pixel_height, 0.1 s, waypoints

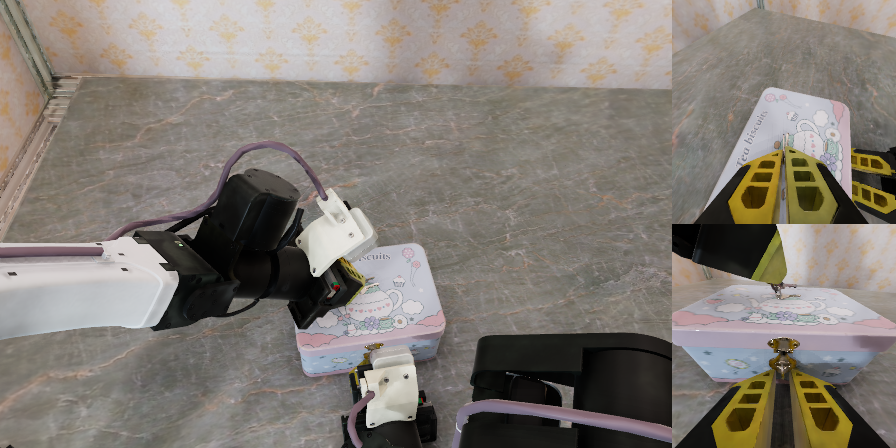R 35 669 309, -15 24 96, 99 -4 16, 11. L 10 595 388, 72 61 33, 41 0 -91, 0. Camera 697, -1 78 62, 100 2 0

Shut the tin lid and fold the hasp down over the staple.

R373366033501501504499 L354281100499500502499
